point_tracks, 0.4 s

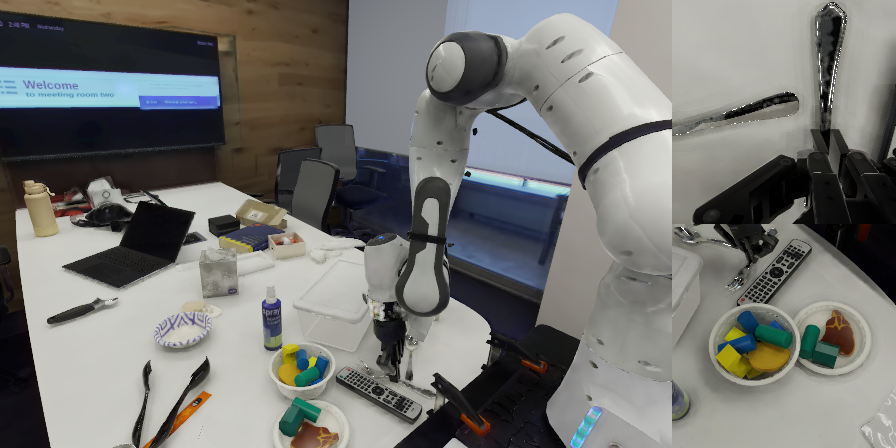R 141 362 857, 13 96 25, -48 28 -83, 8. Camera 648, 2 -94 -34
0: (390.1, 331.0, 0.828)
1: (396.9, 371.8, 0.869)
2: (392.8, 379.3, 0.846)

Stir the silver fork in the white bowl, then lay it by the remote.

0: (389.8, 332.2, 0.827)
1: (395.0, 373.9, 0.866)
2: (391.9, 379.1, 0.849)
